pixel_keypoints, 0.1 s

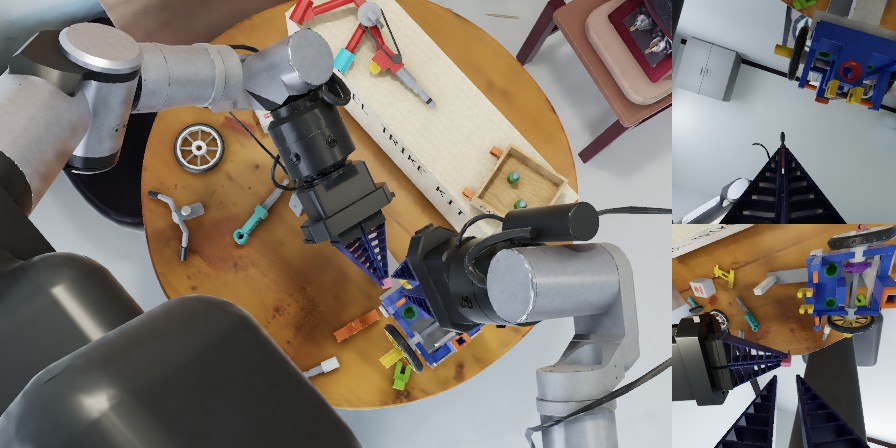R 80 70 1033, -39 2 92, 44 88 17, 21. L 55 66 1076, 42 88 23, 78 -48 40, 5. Camera 1312, 0 -16 -99

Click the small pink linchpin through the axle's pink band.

R619594500558563500575613500 L508453488549574497537586499
